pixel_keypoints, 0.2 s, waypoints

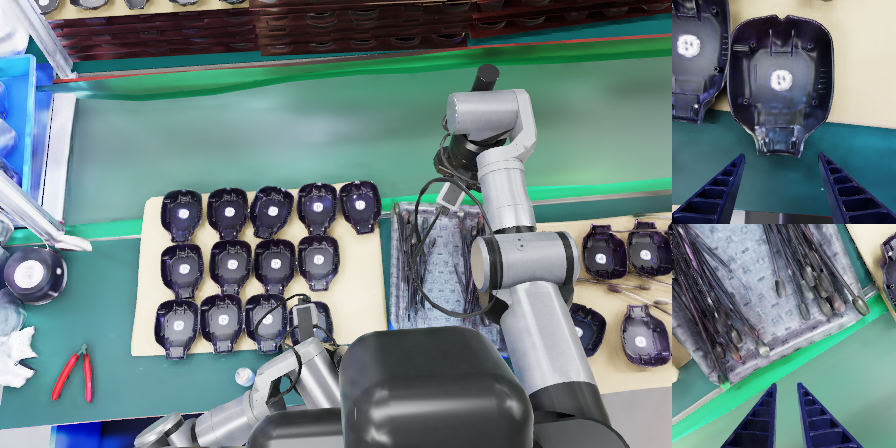R 243 -70 1172, -3 45 89, -87 -44 20, 19. L -41 264 1145, -5 5 100, 98 -17 6, 63. Camera 1223, 0 -35 -94

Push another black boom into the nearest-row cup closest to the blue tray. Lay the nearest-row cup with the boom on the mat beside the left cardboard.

R624402496624457495603445496 L480714500501691500457702500
